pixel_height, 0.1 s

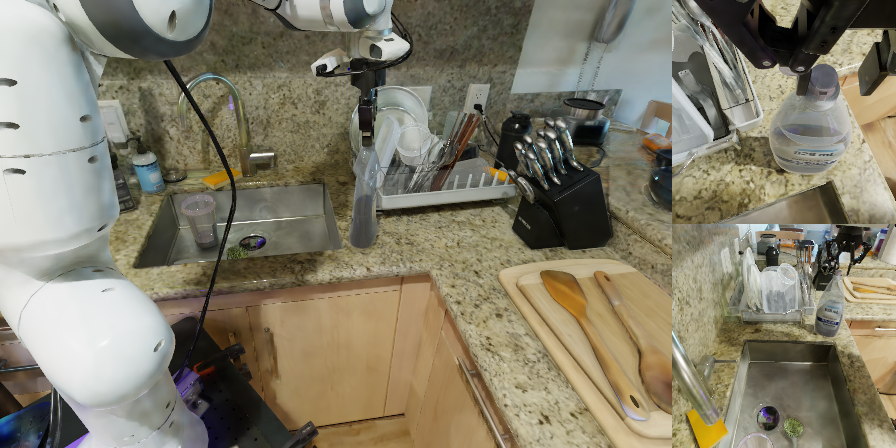R 72 304 781, 5 100 -1, -18 0 -98, 43. Camera 739, 0 57 82, 100 0 0

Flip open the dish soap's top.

R368136438501507505501
